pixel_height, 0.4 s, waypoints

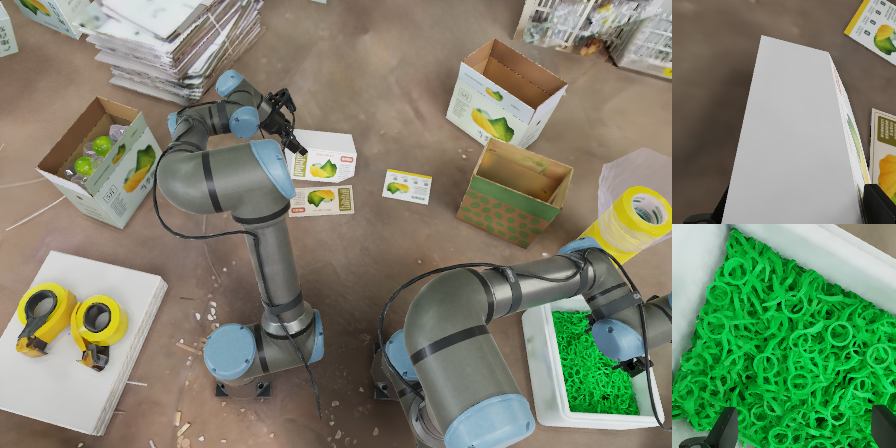R 600 1095 249, -1 100 0, 44 0 -90, 87. L -112 1177 890, 59 81 -4, 28 -25 -93, 77. Camera 1269, -1 89 46, 100 1 0

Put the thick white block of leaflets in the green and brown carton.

R601349174500500500501 L304128170503484523462
